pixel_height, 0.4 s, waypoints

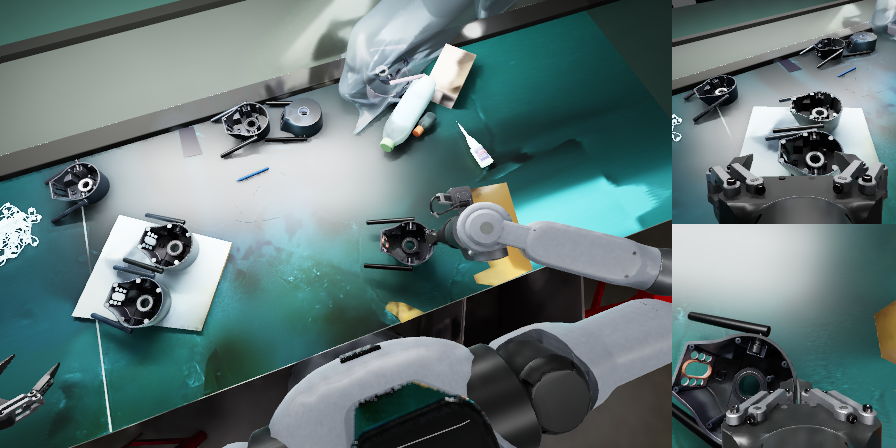R 251 892 270, -5 97 24, 98 0 21, 5. L -574 720 -29, 11 60 79, 99 2 -16, 90. Camera 978, 0 95 33, 100 0 0

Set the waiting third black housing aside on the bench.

R395187107501493501495
